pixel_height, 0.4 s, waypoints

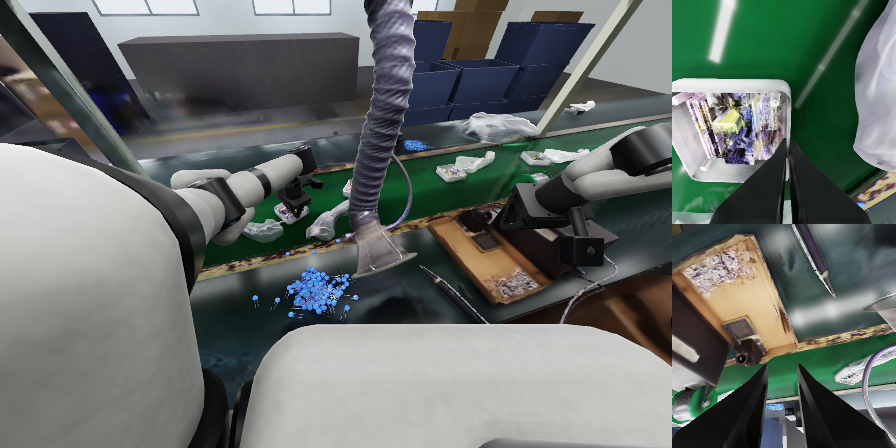R 355 303 291, 0 96 29, -100 0 2, 26. L -131 506 528, 0 100 -1, 70 0 -72, 2. Base. Camera 529, 0 72 69, 100 -1 0

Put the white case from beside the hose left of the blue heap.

R512225225500500500499 L297214037499503500498 B500500500
